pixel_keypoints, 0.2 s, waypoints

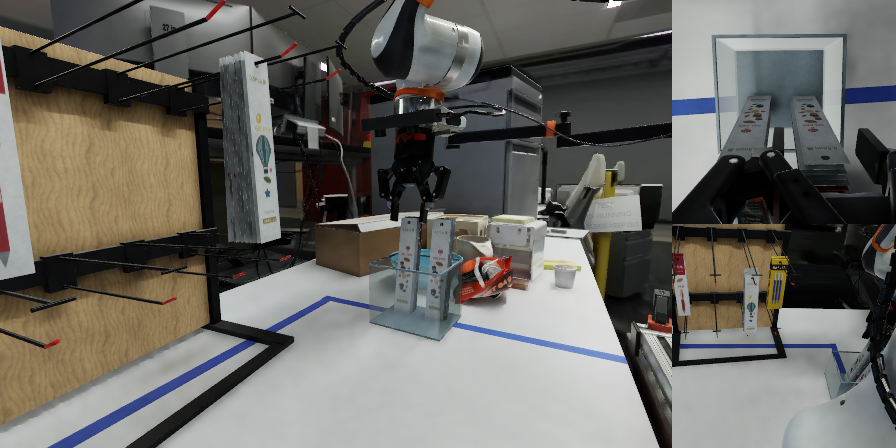R 138 -12 647, -8 100 -1, -79 -6 61, 53. Camera 267, -2 -99 -13

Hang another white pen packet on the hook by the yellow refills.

R576401509590496507553492510
